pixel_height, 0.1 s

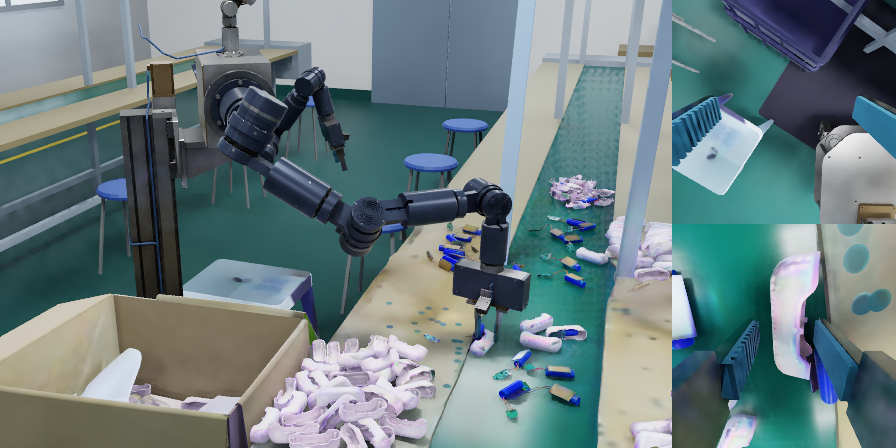R 337 822 1535, 0 100 1, -85 0 53, 37. L 15 699 2516, 27 96 8, 23 2 -97, 91. Base. Camera 852, 0 34 94, 100 0 0

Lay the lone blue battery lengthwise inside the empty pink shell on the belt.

R487338020500500500499 L340163153500500500500
